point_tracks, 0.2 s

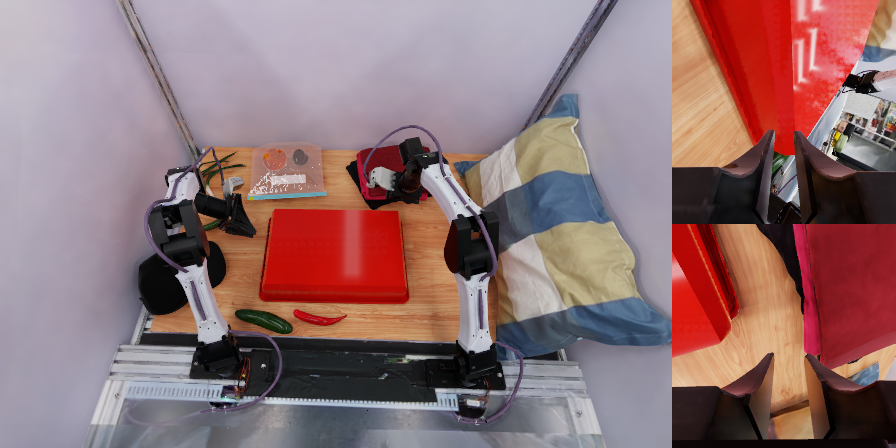R 227 -87 1118, -16 23 96, 14 -96 25, 28. L -248 19 1032, 83 29 47, 55 -38 -74, 19. Camera 995, 1 -53 -85
0: (422.7, 183.5, 1.003)
1: (407.1, 203.6, 1.112)
2: (408.5, 189.3, 1.125)
10: (210.1, 218.1, 0.975)
11: (253.7, 228.1, 1.018)
12: (248.7, 232.9, 1.047)

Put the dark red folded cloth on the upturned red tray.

0: (417.5, 182.8, 1.024)
1: (407.5, 198.4, 1.141)
2: (406.5, 181.2, 1.145)
10: (210.1, 218.1, 0.975)
11: (253.7, 228.1, 1.018)
12: (248.7, 232.9, 1.046)
